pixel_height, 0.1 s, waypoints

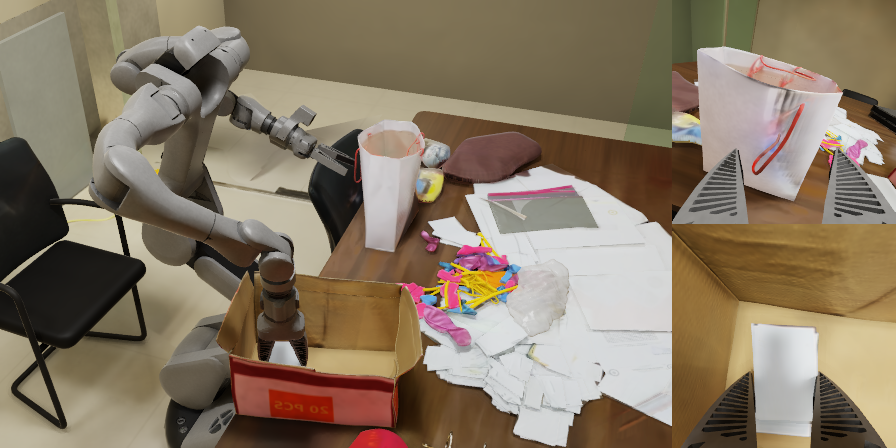R -119 1219 1214, 0 100 10, 100 0 4, 81. L 34 1050 1825, 88 36 -31, -20 -30 -93, 119. Camera 1265, 0 56 83, 100 0 0

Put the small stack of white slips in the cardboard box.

R281366038500501501475 L348167215500500500499
